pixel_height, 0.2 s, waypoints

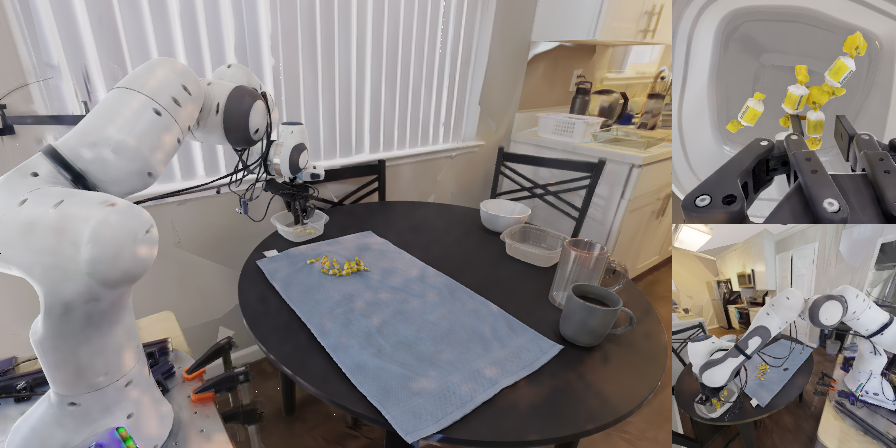R -119 503 1146, 2 99 15, -77 -8 64, 31. Camera 528, 0 40 91, 100 0 0

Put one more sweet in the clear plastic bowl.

R300212071499501500501
